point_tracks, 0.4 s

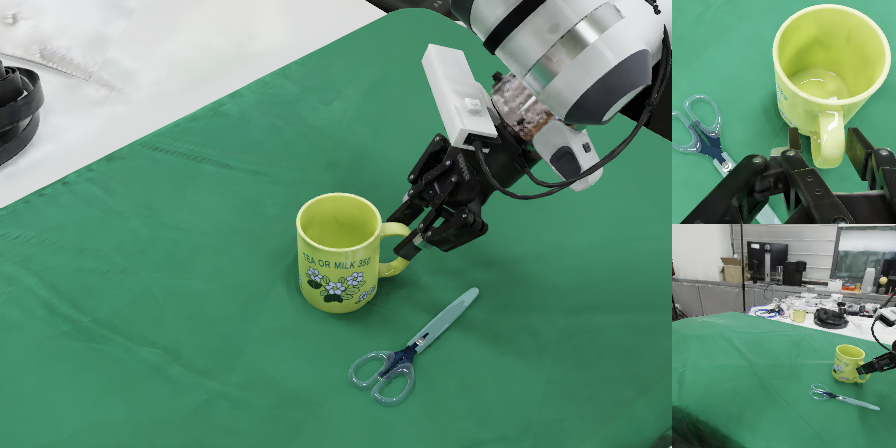R 69 11 1065, -64 62 45, -14 -67 73, 40. Camera 813, 0 -73 -69
0: (485.8, 158.4, 1.012)
1: (409.0, 254.9, 1.044)
2: (397.9, 215.4, 1.087)

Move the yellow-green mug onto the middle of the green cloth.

0: (479.7, 164.7, 1.022)
1: (403.7, 259.5, 1.055)
2: (393.7, 219.4, 1.099)
